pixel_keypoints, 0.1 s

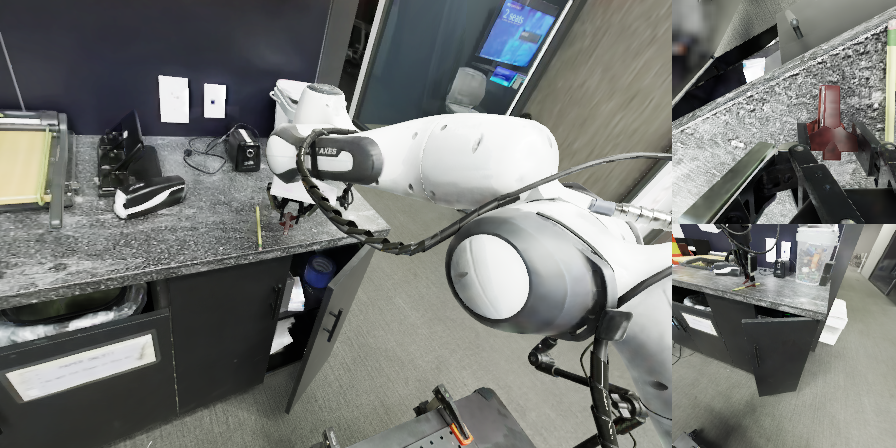R -120 -17 836, -29 67 68, -96 -19 -21, 37. Camera 566, 24 -78 -58

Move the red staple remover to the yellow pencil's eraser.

R435445438430500440422501443
